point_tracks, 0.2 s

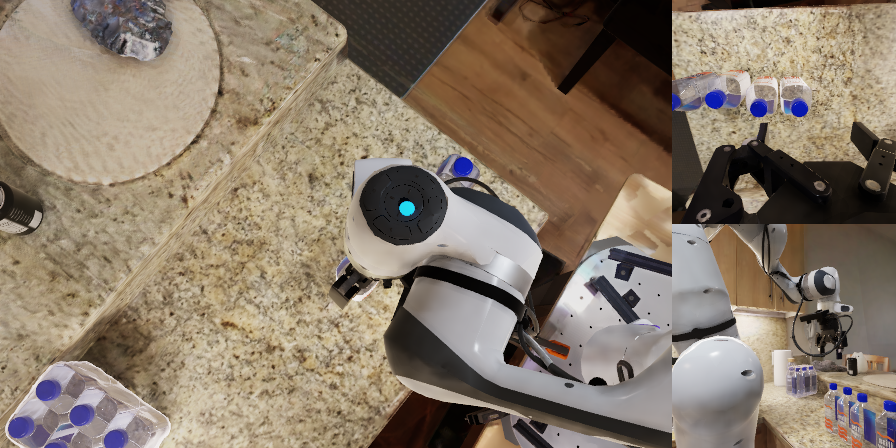R 49 52 876, -1 19 98, -68 72 -15, 88. Camera 1150, 0 -20 -98
0: (379.6, 249.1, 0.759)
1: (399.9, 233.4, 0.884)
2: (345.6, 292.9, 0.869)

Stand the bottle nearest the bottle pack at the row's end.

0: (383.2, 249.1, 0.757)
1: (403.5, 234.3, 0.882)
2: (349.7, 294.2, 0.866)
